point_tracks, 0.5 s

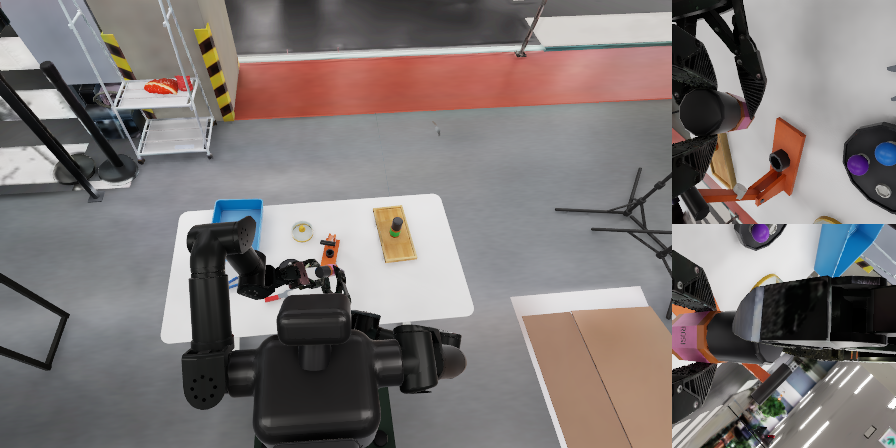R -22 175 1441, -22 -76 61, 70 -56 -45, 44. L -55 178 1387, 56 2 83, -31 -92 23, 42. Camera 1405, 1 -54 -84
0: (336.9, 297.1, 1.368)
1: (324.4, 273.7, 1.455)
2: (336.0, 265.3, 1.427)
10: (300.5, 275.1, 1.287)
11: (318.5, 264.2, 1.394)
12: (323.6, 280.2, 1.380)

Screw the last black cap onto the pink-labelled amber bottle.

0: (337.3, 296.6, 1.368)
1: (328.8, 270.4, 1.446)
2: (332.4, 267.8, 1.437)
10: (300.9, 274.4, 1.289)
11: (322.4, 269.0, 1.386)
12: (320.4, 273.8, 1.391)
